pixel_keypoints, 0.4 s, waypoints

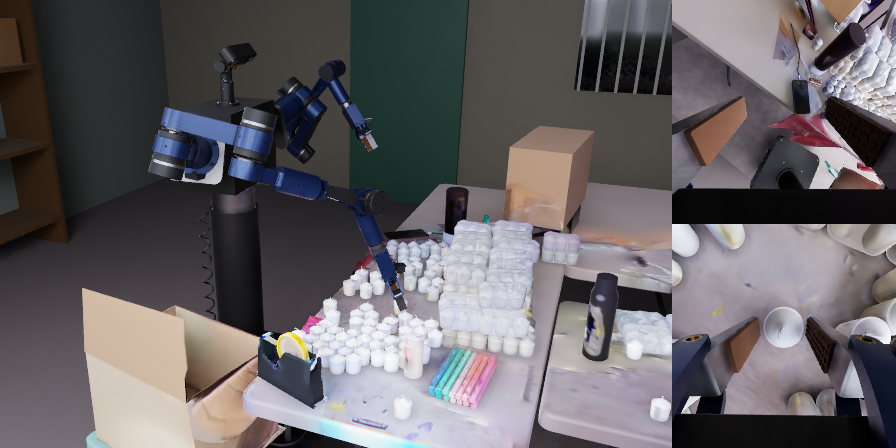R 177 217 1774, 37 85 37, 17 34 -93, 48. L 137 -278 2366, 52 85 11, 16 3 -99, 75. Camera 847, 0 -94 -34

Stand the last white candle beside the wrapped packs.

R549565501561612495565623507
